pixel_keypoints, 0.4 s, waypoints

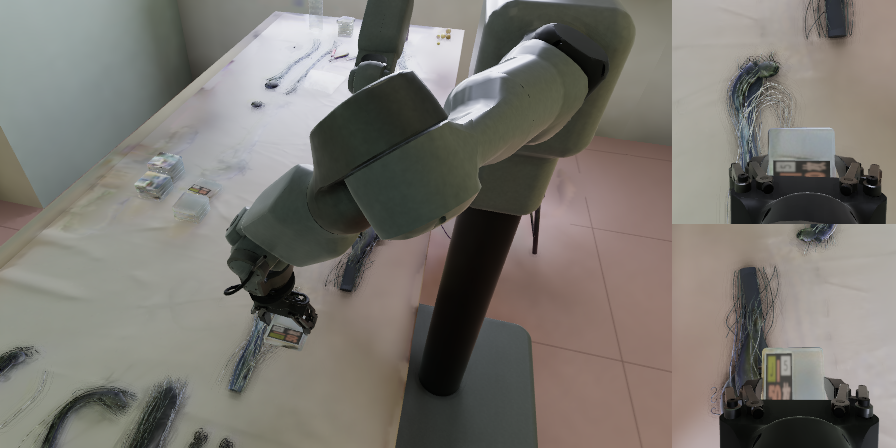R 30 -47 1174, -15 91 39, -93 -27 27, 70. L -92 201 893, 5 60 80, 96 20 -21, 76. Camera 824, 1 -75 -66

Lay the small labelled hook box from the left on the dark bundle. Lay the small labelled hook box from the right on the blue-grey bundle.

R522423462528498465501488460 L425605507454657508416642504
